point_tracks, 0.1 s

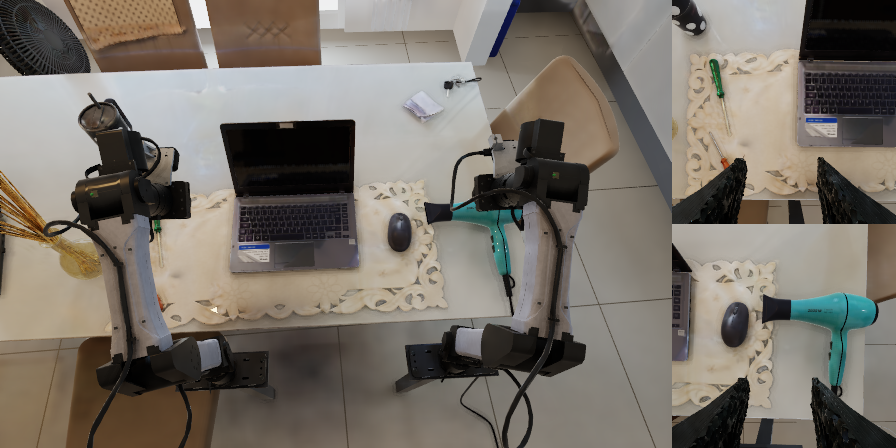R 304 -59 798, -4 0 100, 100 -6 4, 43. L -316 -42 774, -4 -2 100, 100 -4 4, 49. Camera 996, 1 -45 -89
0: (514.9, 189.6, 0.679)
1: (470.6, 196.0, 0.797)
2: (501.1, 194.2, 0.800)
10: (148.6, 200.0, 0.654)
11: (193.0, 201.8, 0.775)
12: (157.5, 203.1, 0.773)

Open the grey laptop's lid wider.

done
